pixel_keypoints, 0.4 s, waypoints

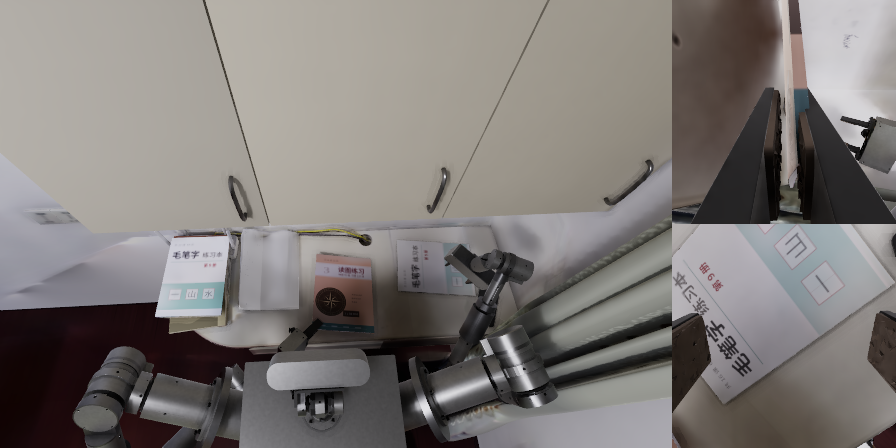R 410 158 1232, 1 23 97, 74 65 -17, 78. L -61 335 1230, 65 -53 54, 14 -61 -78, 5. Camera 1296, 1 -51 -86

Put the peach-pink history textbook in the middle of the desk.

R635563499611555499635585499 L458684497486639489481657521
